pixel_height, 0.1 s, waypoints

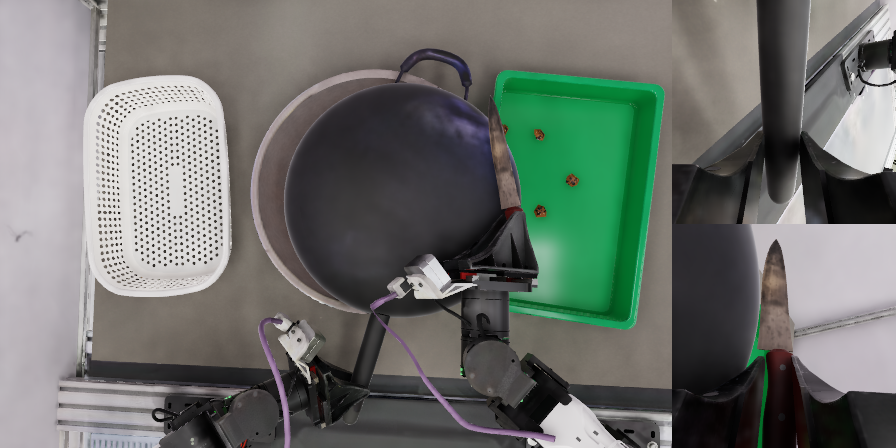R 142 663 31, 3 10 99, 44 -89 8, 23. L -65 773 -209, 83 48 29, 56 -73 -39, 28. Camera 857, -12 99 4, 99 12 0

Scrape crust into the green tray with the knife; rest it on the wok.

R520221153494492522490 L356383085500501500472
